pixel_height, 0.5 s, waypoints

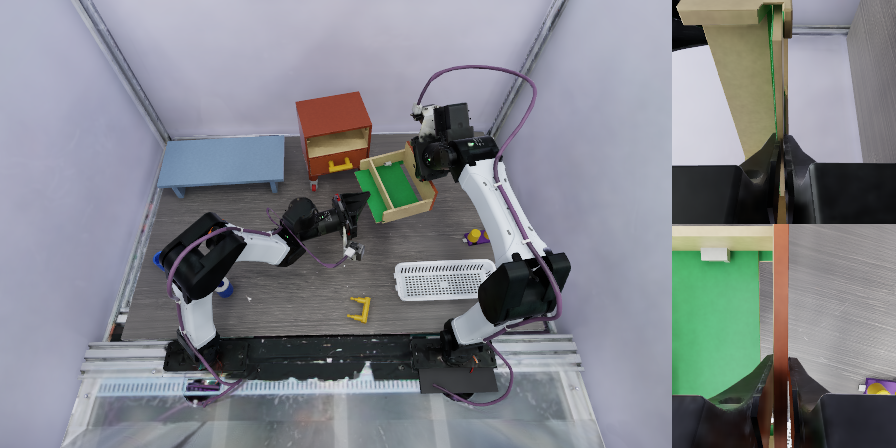R 200 682 549, -18 75 63, 96 -1 29, 8. L 68 734 507, 95 -1 31, 1 100 0, 4. Camera 929, -1 86 51, 100 1 0

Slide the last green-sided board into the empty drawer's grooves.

R419172246500500500492 L372197193500500501496
